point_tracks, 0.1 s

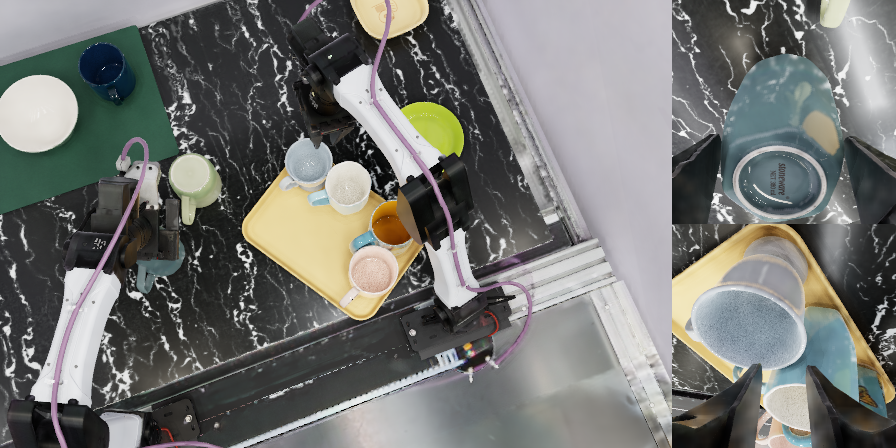R -22 -152 1220, -18 22 96, 93 -28 24, 29. L -324 28 1197, 1 -20 98, 100 6 0, 76. Camera 1306, 0 -21 -98
0: (336.0, 112.9, 1.105)
1: (310.8, 141.4, 1.215)
2: (336.5, 134.6, 1.226)
10: (128.7, 256.6, 1.080)
11: (177.4, 241.7, 1.198)
12: (122.0, 238.1, 1.197)

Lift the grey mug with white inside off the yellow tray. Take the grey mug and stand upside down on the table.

0: (337.1, 116.5, 1.112)
1: (314.4, 148.2, 1.221)
2: (339.6, 141.3, 1.232)
10: (128.3, 255.7, 1.081)
11: (164.2, 238.9, 1.199)
12: (132.1, 237.1, 1.198)
